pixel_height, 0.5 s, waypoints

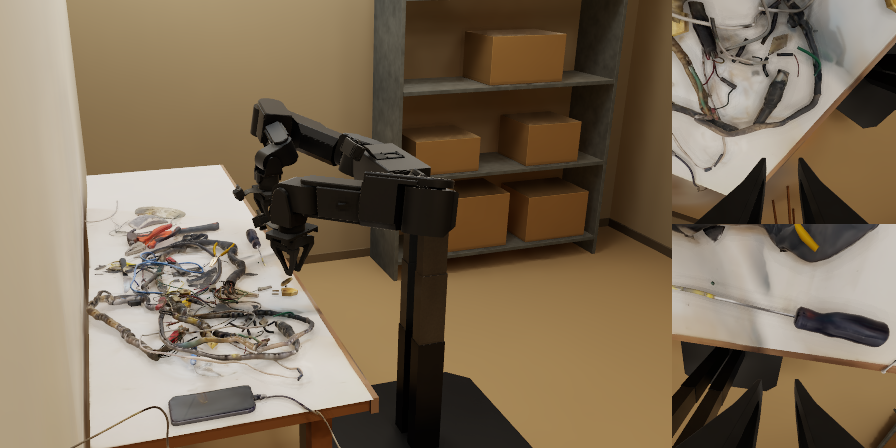R -188 702 1967, -1 100 1, -49 -1 87, 25. L -93 635 1462, 0 100 1, 61 -1 79, 25. Base. Camera 798, 0 34 94, 100 0 0

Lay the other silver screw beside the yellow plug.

R268213093500546500501 L293268163500500500501 B500500500
